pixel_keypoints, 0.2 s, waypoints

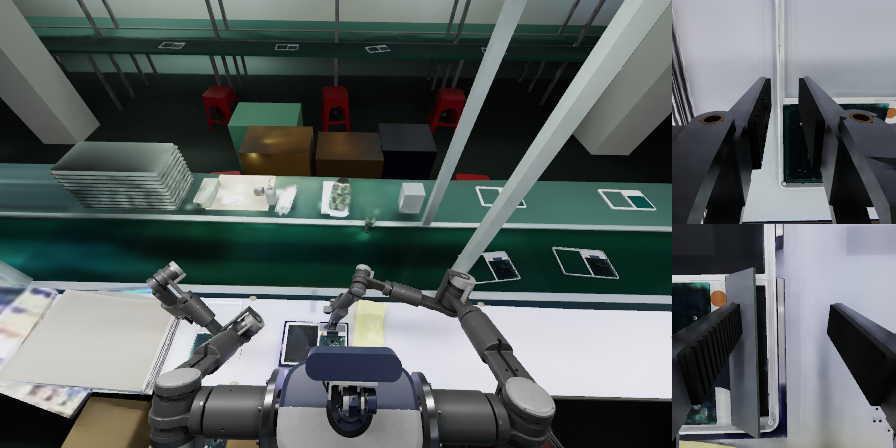R -38 422 1221, -35 58 74, 5 -78 63, 57. L -608 415 1190, 0 63 78, 100 1 -1, 19. Camera 1263, 1 -63 -77

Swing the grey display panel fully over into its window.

R501629502491658498492628505 L348629502366645502354645502
